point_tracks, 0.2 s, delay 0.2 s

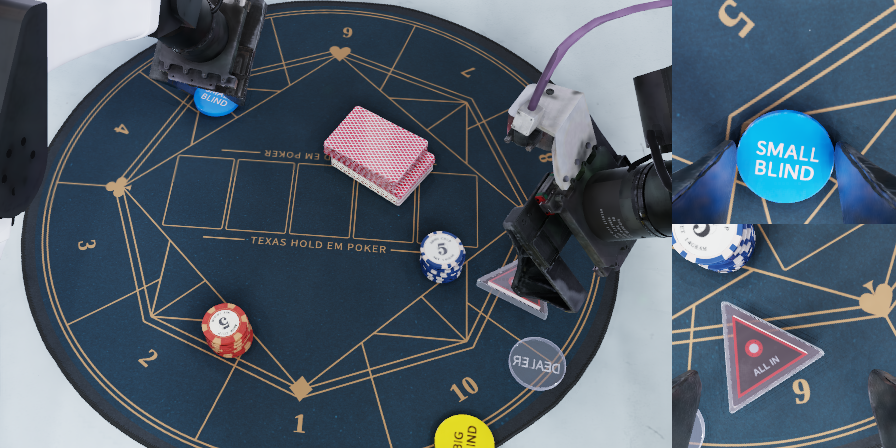R 188 19 798, -57 9 82, 56 -69 46, 86. L -128 -150 961, 15 3 99, 96 24 -15, 49. Camera 731, 0 -56 -83
0: (660.7, 235.1, 0.700)
1: (517.5, 287.9, 0.773)
2: (570.9, 205.7, 0.822)
10: (181.6, 61.8, 0.843)
11: (247.5, 92.1, 0.956)
12: (187.8, 78.3, 0.966)

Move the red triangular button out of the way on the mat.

0: (659.1, 237.2, 0.699)
1: (515.7, 290.1, 0.772)
2: (568.3, 207.1, 0.822)
10: (181.3, 59.6, 0.843)
11: (229.6, 83.2, 0.959)
12: (205.8, 77.7, 0.963)
